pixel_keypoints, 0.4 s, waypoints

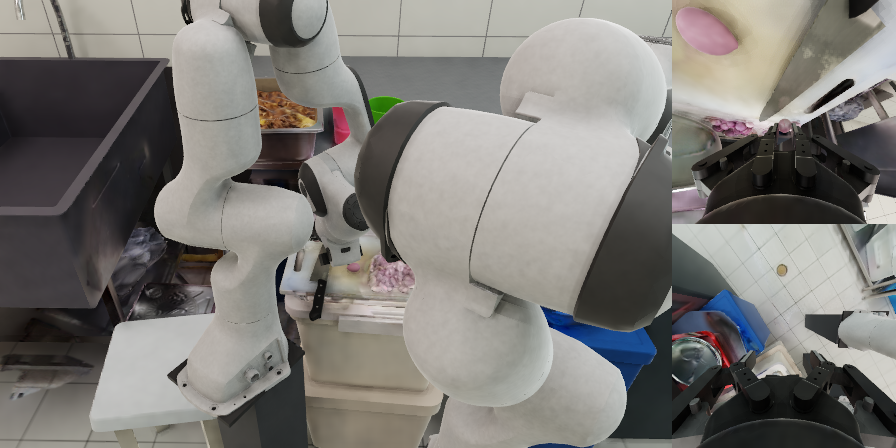R 403 37 845, 0 81 58, -60 46 -65, 85. L -44 25 1254, -27 15 95, -93 21 -30, 20. Camera 829, 0 -80 -60

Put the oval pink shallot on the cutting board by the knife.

L491517503474526505482523500
